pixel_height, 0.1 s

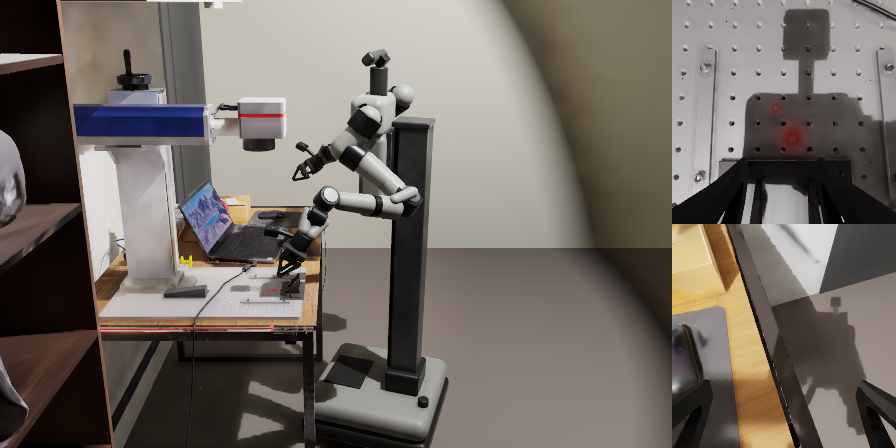R -154 696 2491, -74 63 26, 33 0 94, 89. L -161 752 1659, -55 83 -2, 0 3 100, 44. Base. Camera 838, 0 34 94, 100 0 0

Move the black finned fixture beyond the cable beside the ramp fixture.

R299176142500500500500 L285271084500501500501
